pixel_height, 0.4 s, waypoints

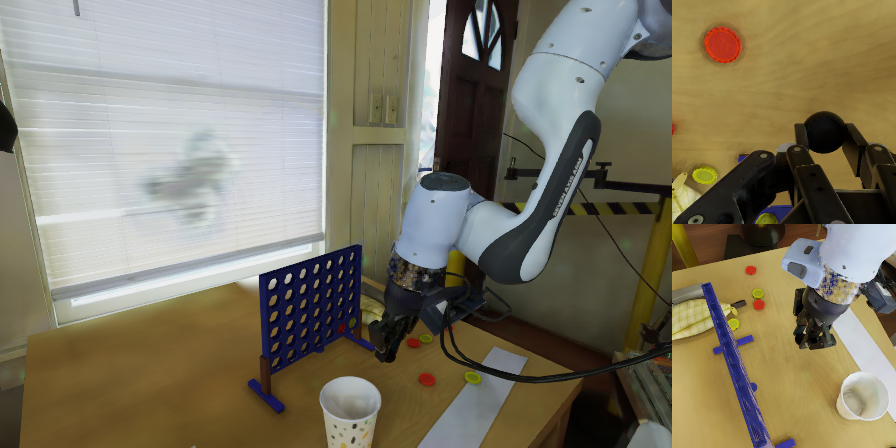R 102 392 575, -18 97 19, -73 0 -68, 31. Camera 479, 0 25 97, 100 -1 0

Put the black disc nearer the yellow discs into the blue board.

R371285209545500543469
